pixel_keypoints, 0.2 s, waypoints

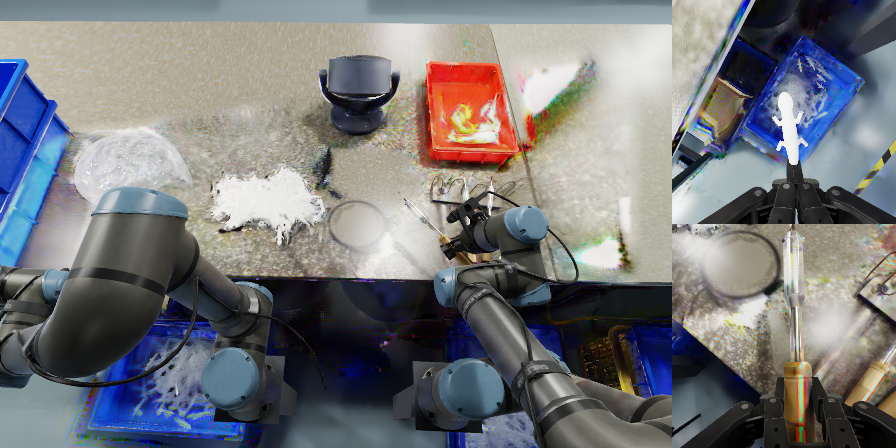R 309 56 1038, -22 17 96, 80 -54 28, 29. L -684 246 994, 1 47 88, 53 75 -40, 1. Camera 1813, -1 -47 -88

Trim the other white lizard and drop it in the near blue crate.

R637522500610534504615527496 L205637552235657548234651544
